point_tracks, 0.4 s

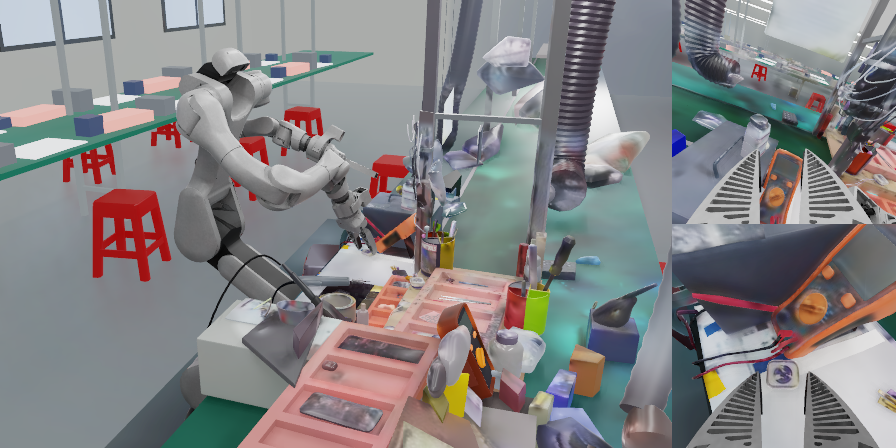R 102 80 2201, 36 69 63, 70 25 -67, 58. L 124 -170 2207, 89 43 -15, -19 4 -98, 55. Camera 859, 0 -94 -34
0: (354.3, 223.3, 2.125)
1: (358.0, 244.7, 2.227)
2: (374.9, 251.0, 2.175)
10: (340.9, 159.2, 2.225)
11: (371.1, 173.3, 2.170)
12: (374.0, 174.2, 2.243)

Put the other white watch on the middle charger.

0: (355.8, 224.2, 2.133)
1: (359.4, 245.6, 2.234)
2: (376.5, 252.0, 2.181)
10: (340.9, 159.2, 2.225)
11: (371.0, 173.3, 2.169)
12: (374.0, 174.2, 2.244)
